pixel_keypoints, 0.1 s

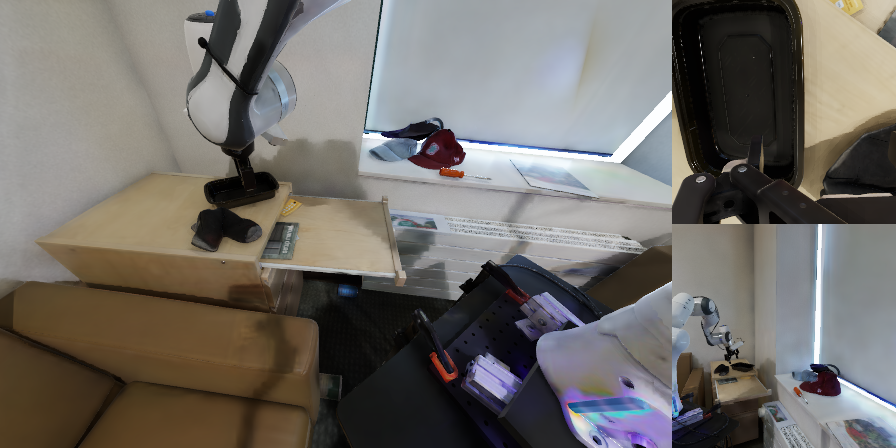R -254 -117 593, -20 55 81, 46 78 -42, 90. Camera 409, 6 -77 -64

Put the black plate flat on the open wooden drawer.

R401380504403414503415455508
